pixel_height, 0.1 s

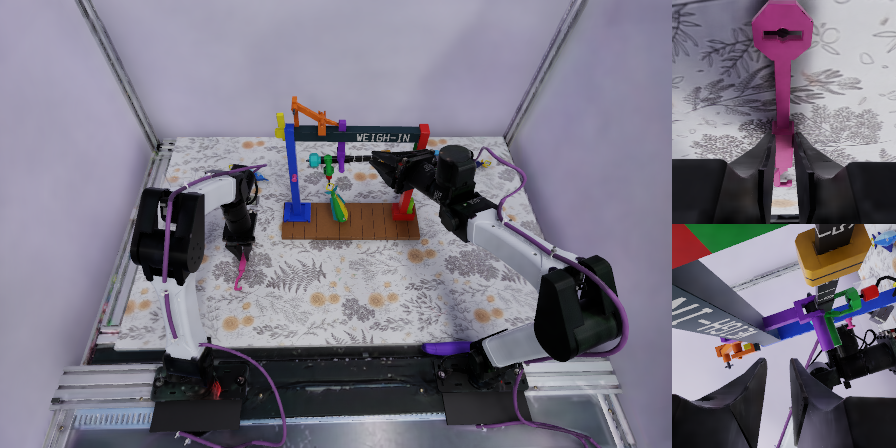R 107 608 599, -58 20 79, -11 94 -32, 19. L -222 884 510, 0 100 1, 100 0 -3, 14. Camera 899, 2 82 57, 100 -2 0

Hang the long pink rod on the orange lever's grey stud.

R378158295501500500503 L243254019499500500486
